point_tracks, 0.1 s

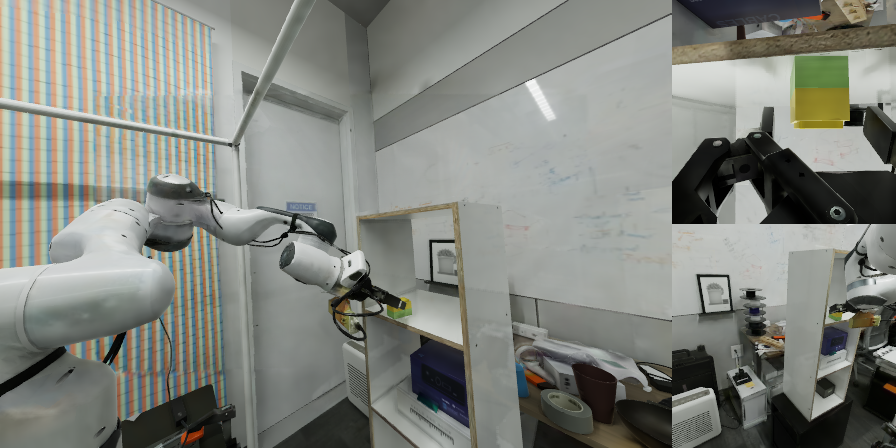R 171 225 589, 84 45 31, -37 6 93, 66. Camera 253, -6 -100 4
0: (362.1, 287.3, 0.552)
1: (405.5, 306.8, 0.549)
2: (386.3, 297.9, 0.629)

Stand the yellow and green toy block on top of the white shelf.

0: (362.0, 287.2, 0.553)
1: (405.4, 306.7, 0.550)
2: (386.2, 298.0, 0.629)
